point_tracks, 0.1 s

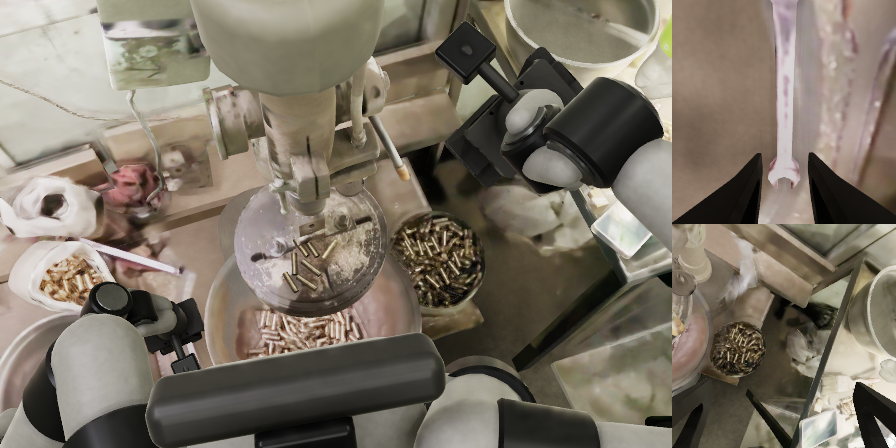R 174 -118 700, -10 -20 98, 70 -71 -7, 89. L -280 216 1184, 6 47 88, -91 39 -14, 29. Camera 1203, 0 -42 -91
0: (538.5, 120.7, 0.583)
1: (458.7, 152.0, 0.704)
2: (530.0, 80.5, 0.696)
10: (166.3, 318.7, 1.078)
11: (173.1, 345.8, 1.181)
12: (197.8, 334.8, 1.188)

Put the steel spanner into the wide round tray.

0: (538.5, 120.7, 0.583)
1: (458.7, 151.9, 0.704)
2: (529.9, 80.6, 0.696)
10: (167.4, 320.4, 1.081)
11: (173.8, 347.4, 1.183)
12: (199.0, 336.0, 1.191)
